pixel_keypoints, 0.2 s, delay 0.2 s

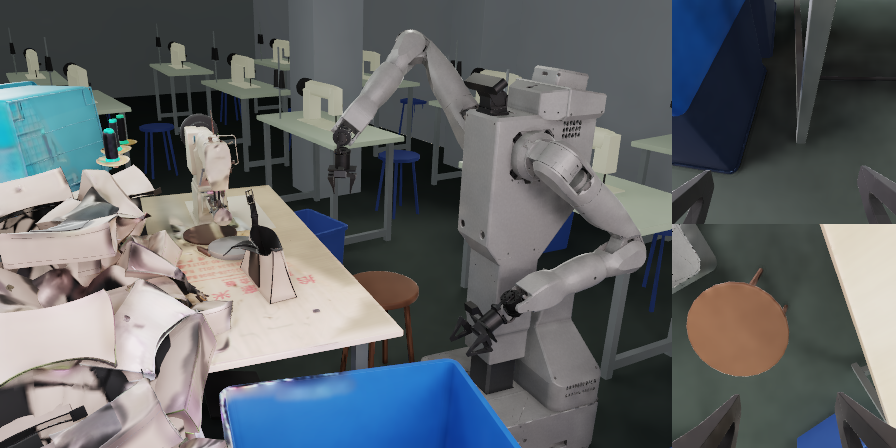R 24 -125 2360, 0 94 34, -99 -4 10, 57. L 384 371 1929, -79 61 -11, -36 -31 88, 89. Base. Head 0 36. Camera 879, 0 -94 -34

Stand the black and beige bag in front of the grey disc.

R504401499516448500493447499 L654643500615668500634694500 B500500500
